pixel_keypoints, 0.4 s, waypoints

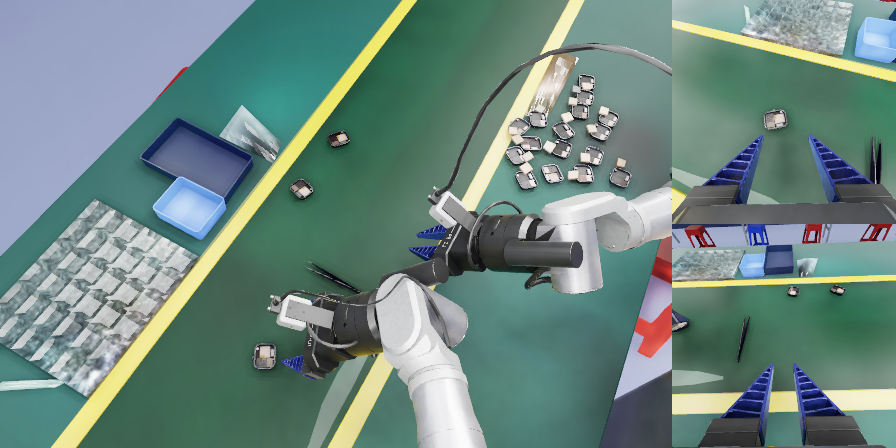R 145 32 959, -68 -2 73, 50 -75 44, 31. L -77 195 898, -71 26 66, 15 -85 50, 69. Camera 925, 0 -51 -86

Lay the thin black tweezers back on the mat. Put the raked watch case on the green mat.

R621578493558583495569553493 L488668496442647496434729492
